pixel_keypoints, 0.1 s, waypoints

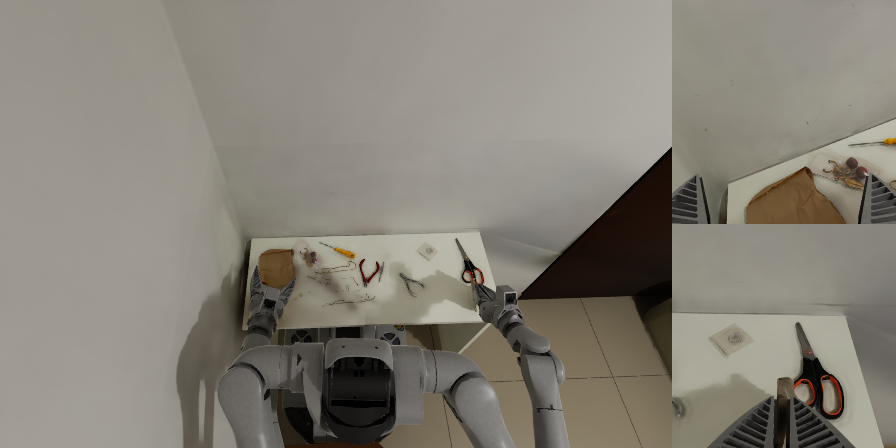R 485 218 1305, -7 -33 94, 100 -6 6, 8. L -200 169 1261, 5 -56 83, 94 30 15, 119. Camera 1340, 1 -55 -83

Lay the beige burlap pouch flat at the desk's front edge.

R647630513629601511634600511 L433616500459584499420568501
